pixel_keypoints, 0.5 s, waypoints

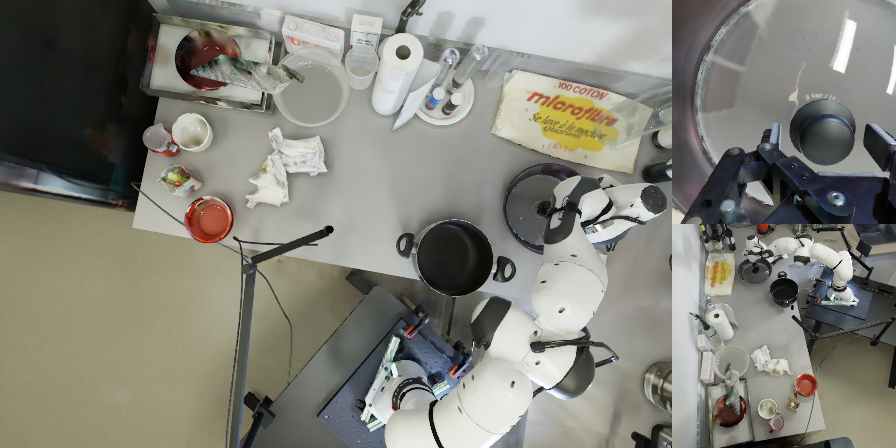R 720 -48 1037, 0 3 100, -99 16 0, 74. Camera 1090, 0 -4 -100

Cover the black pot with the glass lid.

R740474500720478500704481500
